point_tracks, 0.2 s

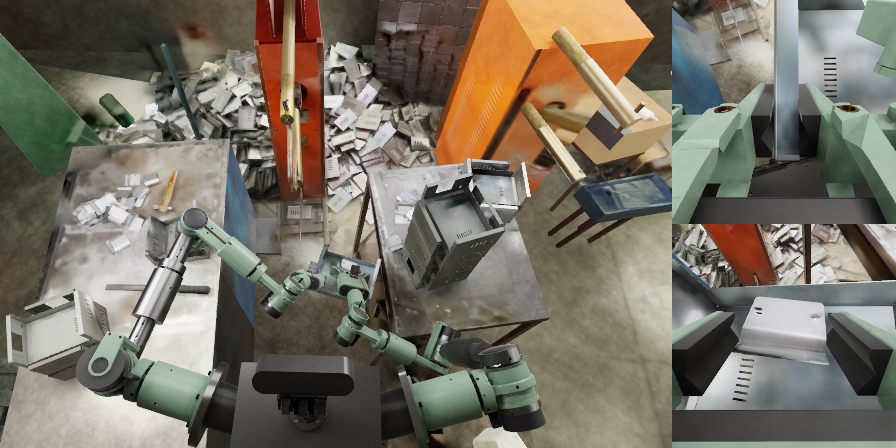R 46 159 1424, -5 -28 96, 96 24 13, 62. L -71 182 1386, 12 5 99, 96 25 -13, 12. Camera 1385, 1 -49 -87
0: (351.9, 282.8, 1.309)
1: (337.9, 265.9, 1.419)
2: (359.7, 271.2, 1.429)
10: (309.0, 279.2, 1.267)
11: (320.0, 277.5, 1.384)
12: (311.2, 275.0, 1.388)

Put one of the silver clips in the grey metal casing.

0: (351.0, 284.5, 1.318)
1: (338.3, 267.5, 1.429)
2: (359.2, 272.3, 1.437)
10: (308.9, 279.2, 1.267)
11: (318.2, 277.1, 1.385)
12: (312.8, 275.5, 1.387)
